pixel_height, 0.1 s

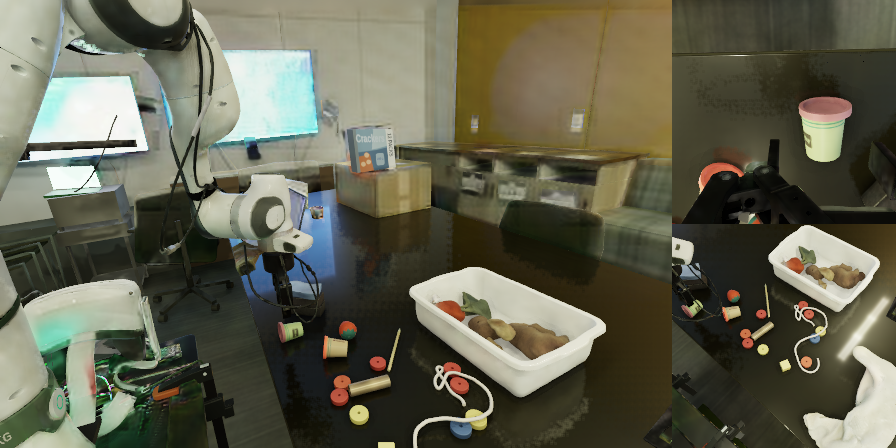R -164 452 744, -2 100 0, -34 0 94, 68. Camera 555, -2 30 95, 100 7 0

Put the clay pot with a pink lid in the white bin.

R287305100501499498500
